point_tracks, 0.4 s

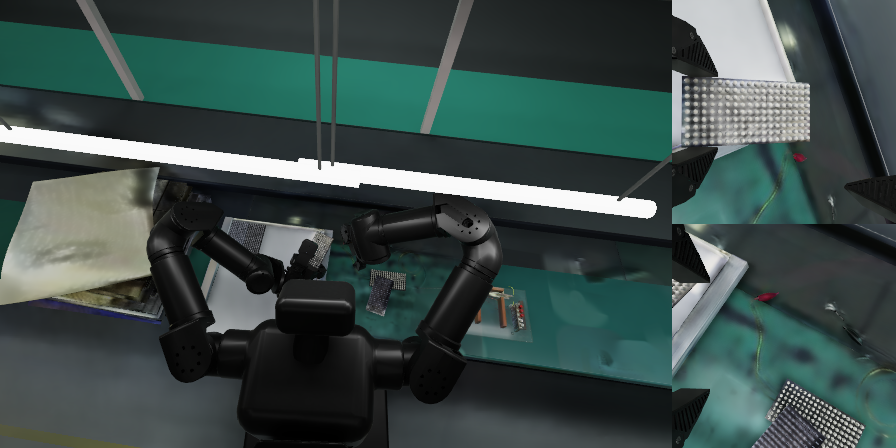R 50 93 1235, -11 30 95, 35 90 -25, 95. L -89 136 1272, 11 -10 99, 89 45 -5, 67. Camera 1260, 2 -51 -86
0: (356.3, 242.2, 1.122)
1: (344.7, 236.0, 1.250)
2: (356.9, 266.8, 1.221)
10: (304.2, 270.5, 1.154)
11: (321.8, 268.4, 1.270)
12: (299.8, 257.0, 1.275)

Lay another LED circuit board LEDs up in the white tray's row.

0: (358.9, 247.7, 1.123)
1: (352.0, 240.7, 1.254)
2: (355.0, 273.2, 1.218)
10: (299.0, 267.1, 1.162)
11: (315.4, 265.1, 1.279)
12: (295.9, 256.2, 1.283)
